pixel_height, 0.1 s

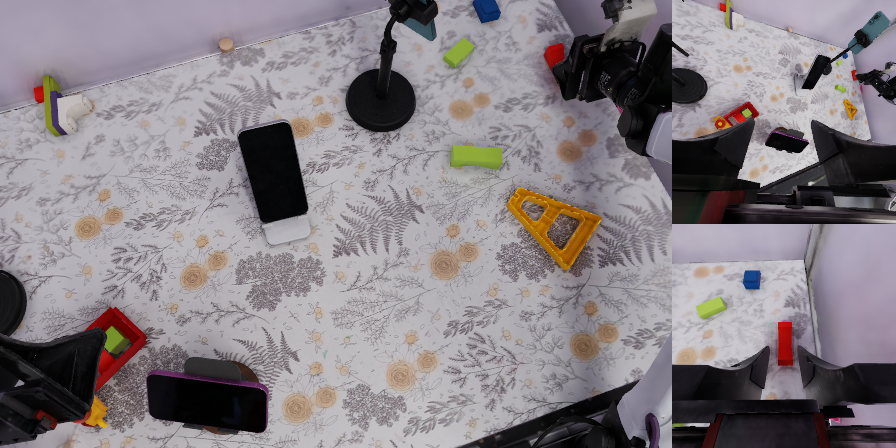R 376 728 532, -26 42 87, 96 -1 29, 47. L -263 507 62, 9 45 89, 89 -43 13, 89. Camera 772, 0 94 34, 100 0 0

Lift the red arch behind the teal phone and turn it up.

R570073029499500501499 L050347265
